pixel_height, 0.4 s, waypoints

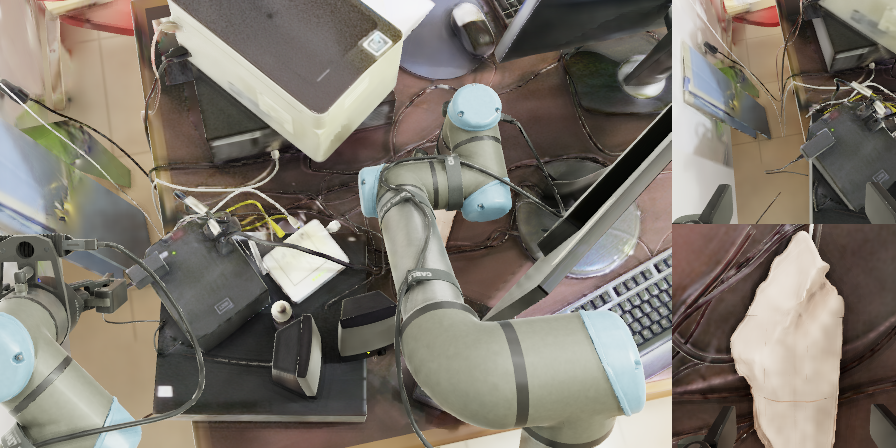R 202 1415 563, 0 100 0, 97 0 -26, 88. L -329 1017 277, -5 87 49, 100 3 4, 87. Camera 1462, 0 94 33, 100 0 0

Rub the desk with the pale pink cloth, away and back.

R444194013500500500499
